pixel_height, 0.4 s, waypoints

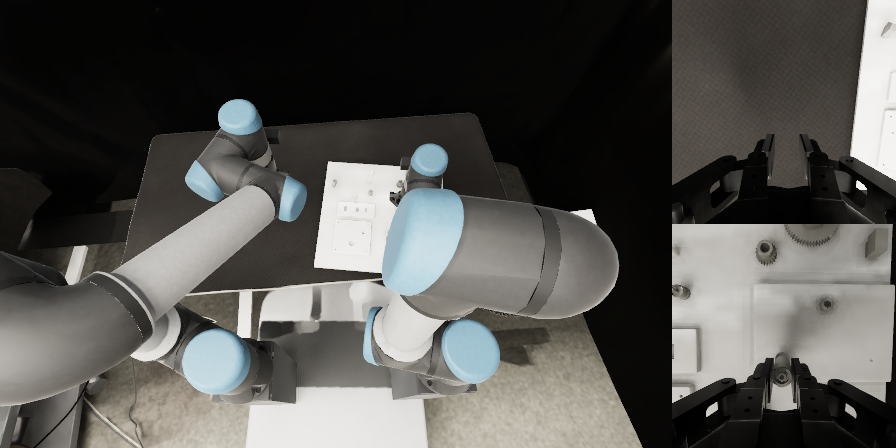R 196 880 525, 2 99 17, 99 0 -10, 15. L -194 768 518, 0 100 9, 100 0 -5, 23. Camera 949, -2 88 47, 100 2 0

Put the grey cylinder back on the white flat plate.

R408208064500500500485 L269190181500500500499
